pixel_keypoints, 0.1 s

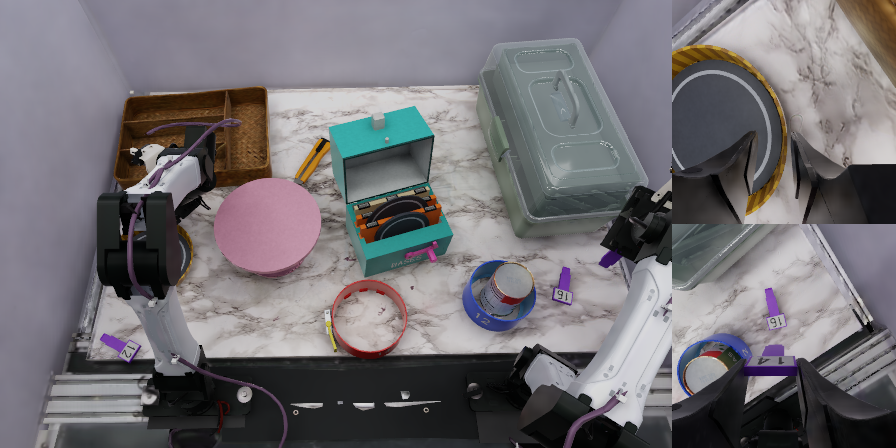R 468 31 772, 36 -10 93, 84 46 -27, 37. L -365 -18 1041, -70 22 68, 45 -60 66, 26. Camera 956, -1 -48 -88

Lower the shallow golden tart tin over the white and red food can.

R806547500783524493794533506 L364468507344477508328499505
